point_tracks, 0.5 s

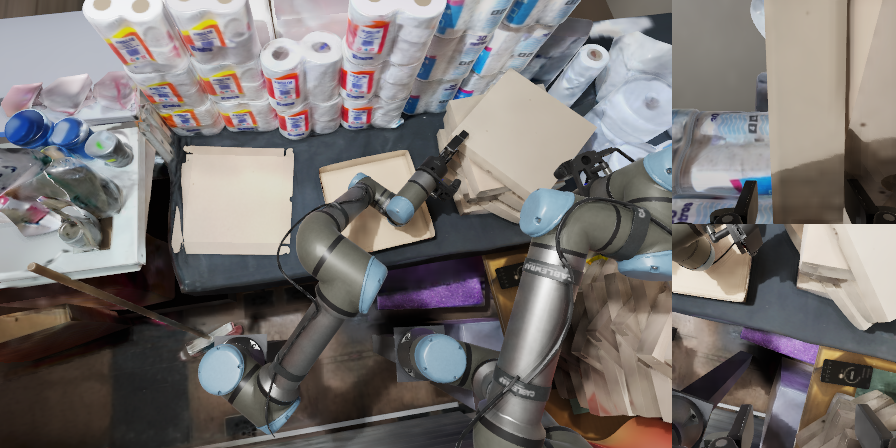R 479 -11 826, -5 20 98, 92 -37 12, 70. L 378 -257 1113, 67 -71 22, -2 28 96, 60. Camera 1381, 2 -28 -96
0: (587.2, 205.8, 0.709)
1: (531.7, 226.4, 0.821)
2: (565.7, 211.8, 0.832)
10: (436.9, 166.1, 1.087)
11: (456.4, 145.6, 1.152)
12: (465.6, 132.4, 1.075)

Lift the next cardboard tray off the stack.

0: (587.1, 205.8, 0.709)
1: (535.4, 224.8, 0.822)
2: (562.1, 213.3, 0.831)
10: (437.4, 166.7, 1.087)
11: (459.1, 142.6, 1.131)
12: (463.2, 136.6, 1.096)
